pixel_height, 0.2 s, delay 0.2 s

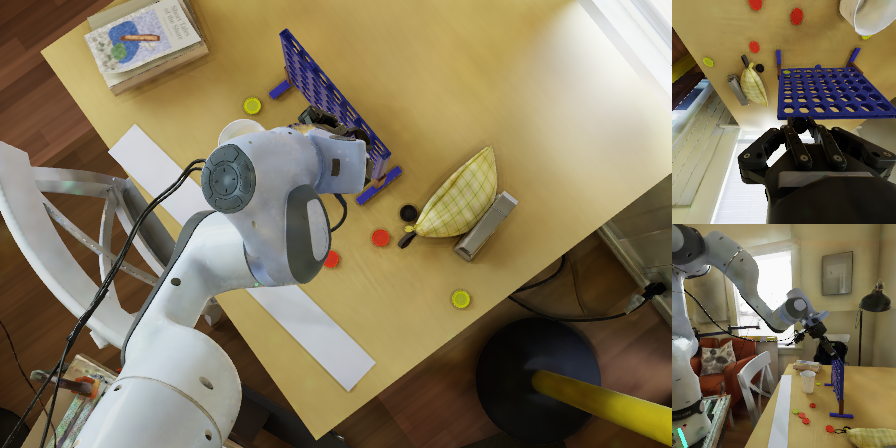R 29 989 237, 42 85 32, -61 0 79, 31. Camera 1266, 0 99 12, 100 0 0

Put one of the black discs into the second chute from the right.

R359127274504498496486
